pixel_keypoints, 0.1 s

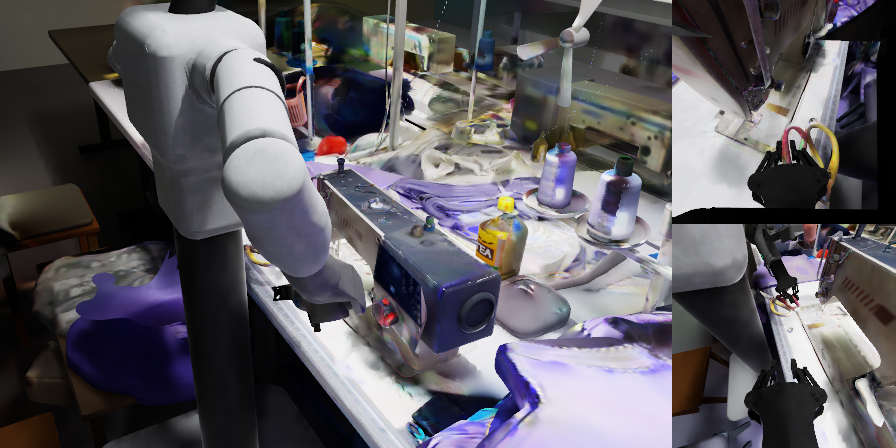R -84 121 1199, -27 7 96, 95 -14 27, 26. L -111 42 1452, 63 77 -9, -57 39 -72, 15. Camera 795, 0 -88 -48

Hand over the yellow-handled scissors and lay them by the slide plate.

R470600501443600501470593501 L411459517446518530450512523
